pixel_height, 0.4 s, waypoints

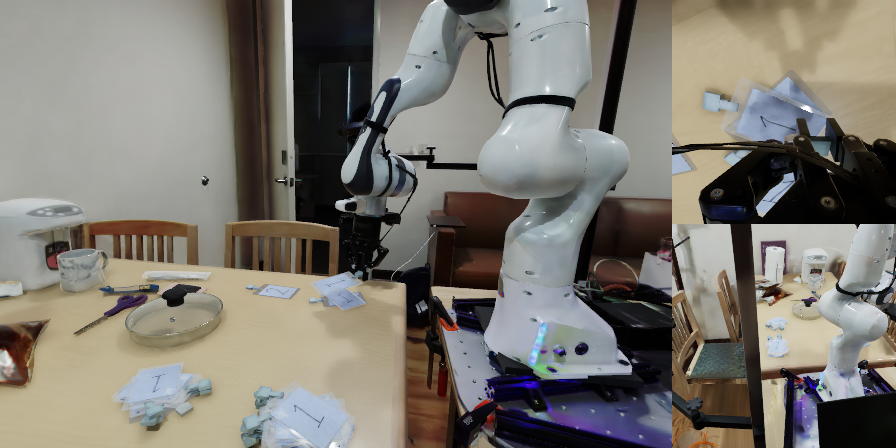R 72 347 870, -10 99 -11, 84 2 -54, 22. Camera 417, 0 23 97, 100 -1 0

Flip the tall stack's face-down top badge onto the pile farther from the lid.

R373280043492527503478
